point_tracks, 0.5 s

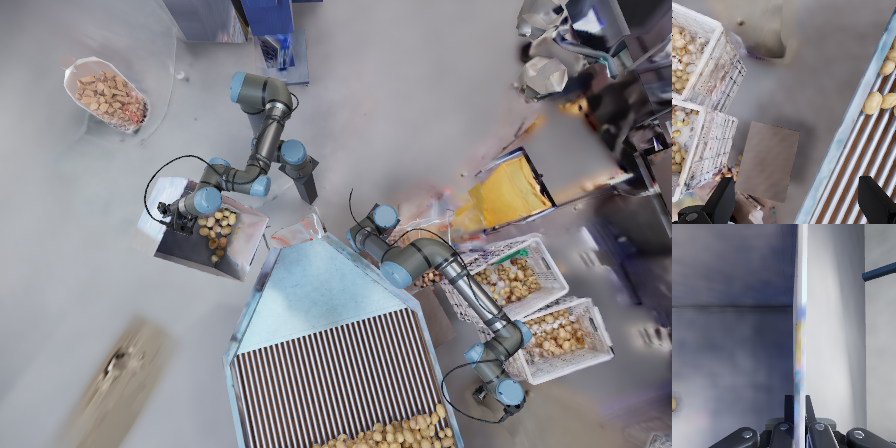R -624 -30 1228, -77 16 62, -63 -35 -69, 6. L 583 616 1298, 18 36 92, -74 66 -12, 88. Camera 1761, 0 -16 -99
0: (182.2, 209.6, 1.154)
1: (170.0, 217.0, 1.238)
2: (162.9, 214.4, 1.219)
10: (493.8, 384.7, 1.188)
11: (476.3, 392.2, 1.292)
12: (495.3, 372.4, 1.304)

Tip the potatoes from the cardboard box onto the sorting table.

0: (181.8, 211.3, 1.149)
1: (168.5, 218.4, 1.229)
2: (163.2, 216.4, 1.215)
10: (493.8, 384.7, 1.188)
11: (476.3, 392.2, 1.292)
12: (495.3, 372.3, 1.304)
